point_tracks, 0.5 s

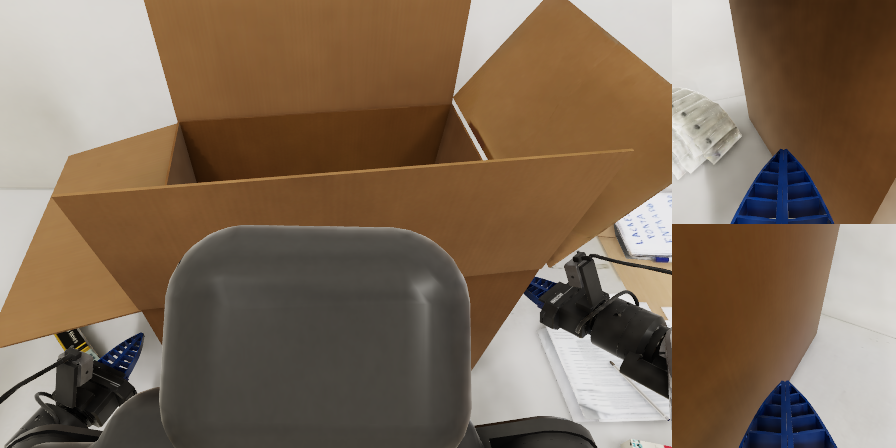R 358 110 845, -56 -34 76, 81 -43 40, 0. L -354 210 771, 36 -59 73, 93 28 -23, 0. Camera 933, 1 -67 -75
0: (578.7, 310.3, 0.755)
1: (515.2, 282.5, 0.841)
2: (521.7, 277.6, 0.849)
10: (85.7, 400.7, 0.684)
11: (142.6, 343.3, 0.769)
12: (133.3, 339.4, 0.774)

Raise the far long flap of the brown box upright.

0: (611.9, 289.4, 0.701)
1: (539.1, 259.0, 0.778)
2: (545.0, 254.5, 0.788)
10: (33.3, 417.6, 0.620)
11: (97.7, 346.6, 0.688)
12: (88.0, 342.3, 0.693)
